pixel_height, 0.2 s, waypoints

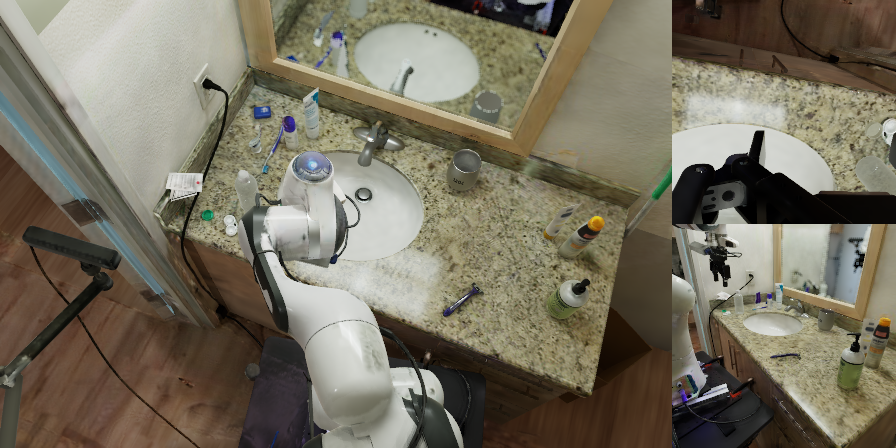R -99 1128 525, -16 99 4, -97 -17 20, 88. Camera 1371, 0 89 45, 100 0 0

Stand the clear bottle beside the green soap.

R291238242500500500472
